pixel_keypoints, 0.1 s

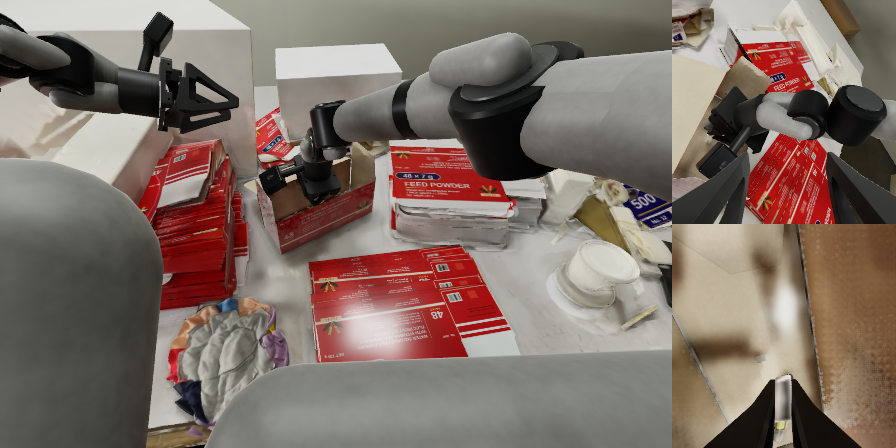R -46 -53 716, -10 55 83, -35 -80 49, 10. L -164 -174 498, 86 0 50, 50 -7 -86, 49. Base. Camera 543, 1 -68 -73

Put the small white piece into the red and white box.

R482412512482481506476458515 L298304500397313496387340504 B500500500
